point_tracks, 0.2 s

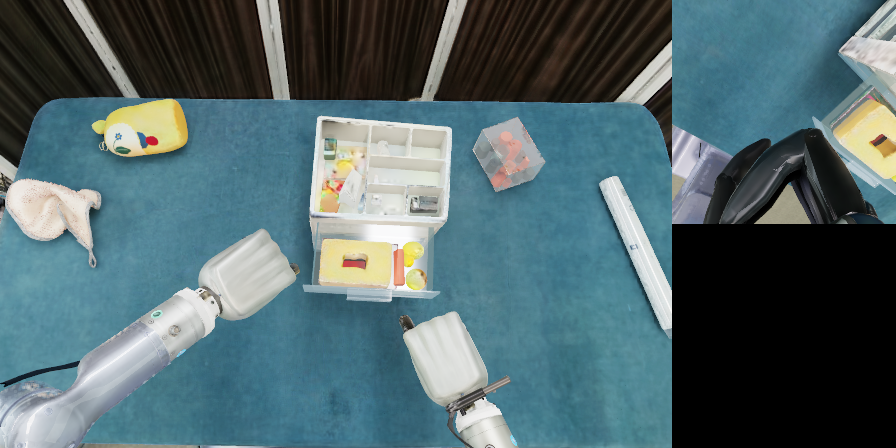R 129 180 690, -33 26 91, -44 -89 9, 39, tips -26 96 113, -44 129 133, -38 81 81, -50 80 67, -57 81 48. L -103 85 652, 10 41 91, 80 -58 17, 26, tips 14 94 114, 35 119 141, 32 78 86, 43 79 71, 57 78 60. Camera 863, 0 -36 -93
0: (469.5, 342.3, 0.581)
1: (431.0, 362.2, 0.687)
2: (412.9, 326.2, 0.692)
3: (-0.026, 0.096, 0.113)
4: (-0.044, 0.129, 0.133)
5: (-0.038, 0.081, 0.081)
6: (-0.050, 0.080, 0.067)
7: (-0.057, 0.081, 0.048)
10: (238.8, 255.1, 0.543)
11: (277.2, 274.5, 0.656)
12: (250.2, 294.0, 0.648)
13: (0.014, 0.094, 0.114)
14: (0.035, 0.119, 0.141)
15: (0.032, 0.078, 0.086)
16: (0.043, 0.079, 0.071)
17: (0.057, 0.078, 0.060)

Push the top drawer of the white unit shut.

0: (433.8, 341.7, 0.594)
1: (399.1, 359.3, 0.701)
2: (382.6, 323.9, 0.704)
3: (-0.026, 0.096, 0.112)
10: (194.4, 251.6, 0.547)
11: (244.6, 275.9, 0.656)
12: (216.1, 301.8, 0.643)
13: (0.014, 0.094, 0.113)
